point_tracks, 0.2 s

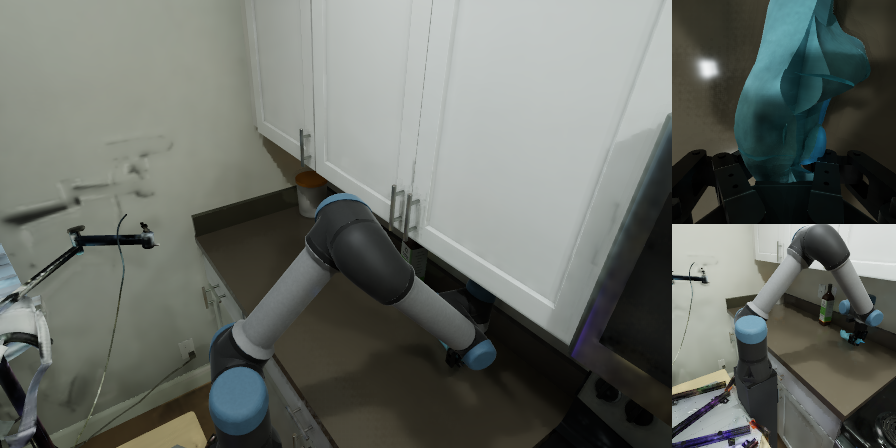R 379 409 1265, 0 85 53, 90 -23 37, 25. Camera 1054, 0 -85 -53
0: (471.1, 333.7, 1.201)
1: (458.1, 365.3, 1.256)
2: (470.2, 359.9, 1.273)

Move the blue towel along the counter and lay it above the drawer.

0: (471.4, 335.6, 1.203)
1: (452.8, 369.5, 1.251)
2: (476.1, 359.2, 1.283)
